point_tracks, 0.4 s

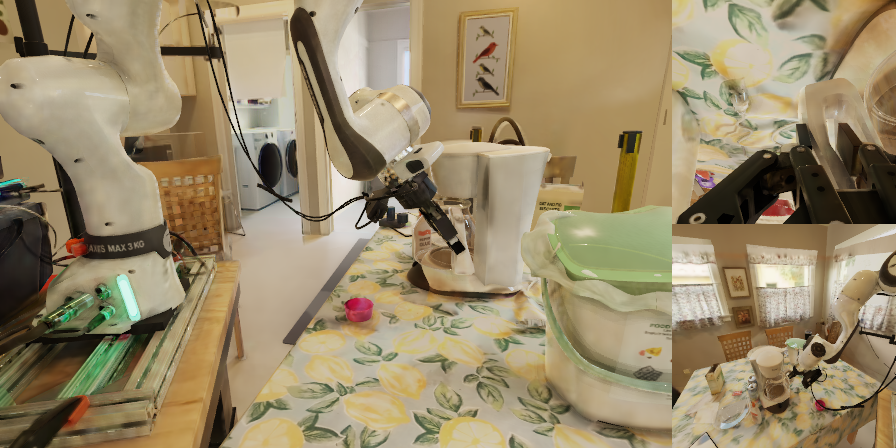R 236 42 754, 61 78 15, 2 -21 98, 26. Camera 383, -4 -96 -27
0: (420.3, 197.2, 0.736)
1: (458.5, 248.3, 0.731)
2: (451.9, 242.2, 0.777)

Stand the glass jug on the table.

0: (390.9, 197.7, 0.711)
1: (427.3, 252.0, 0.700)
2: (428.3, 249.2, 0.718)
